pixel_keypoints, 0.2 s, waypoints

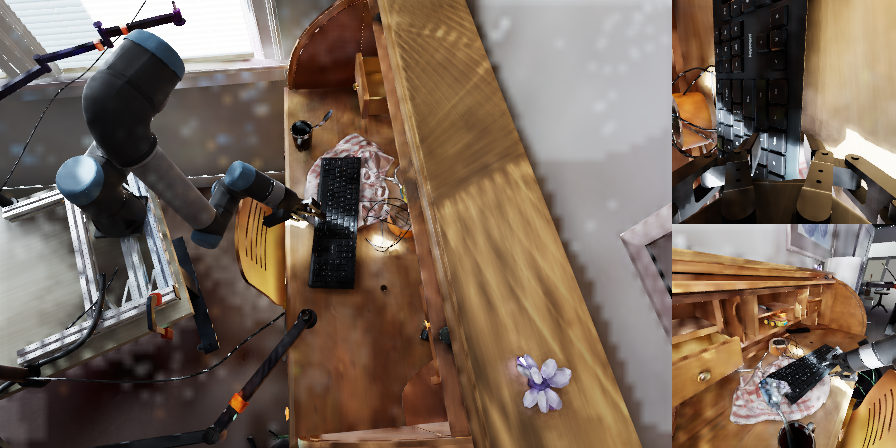R -61 -18 1126, 69 39 61, -72 25 65, 41. Camera 1030, 0 -46 -89

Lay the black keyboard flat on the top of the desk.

R453460479490480476478489478
